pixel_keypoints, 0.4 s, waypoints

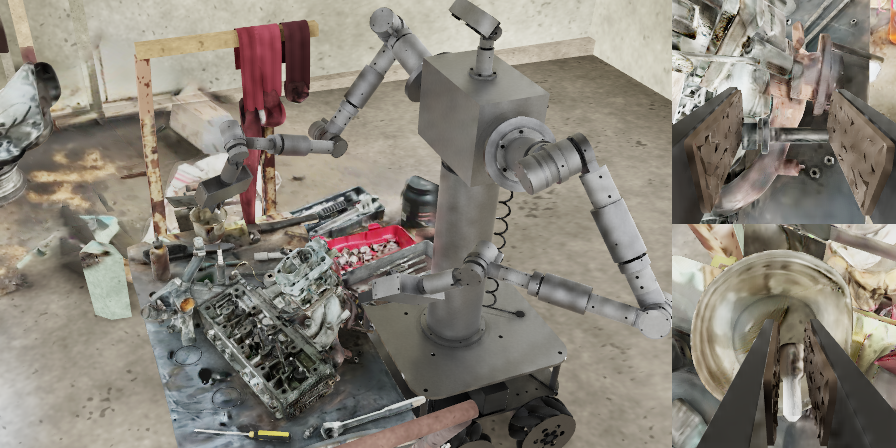R -351 -50 2182, -34 44 83, 77 -37 51, 12. L 81 176 1778, -68 24 70, 74 16 66, 42. Camera 1317, 0 -83 -56

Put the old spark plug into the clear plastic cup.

R379459513372489515378486511 L557564556523571545518568561
